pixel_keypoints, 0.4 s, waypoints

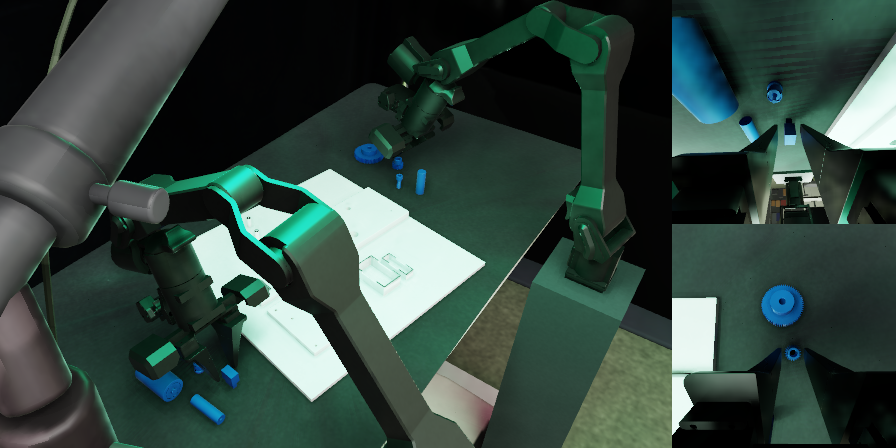R 128 -149 1148, -29 49 82, 74 -42 52, 26. L -150 191 757, 29 88 38, 67 -47 58, 25. Camera 652, 0 -78 -63

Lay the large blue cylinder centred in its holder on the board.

R587333500554398498571384501 L353597495406689502369732489
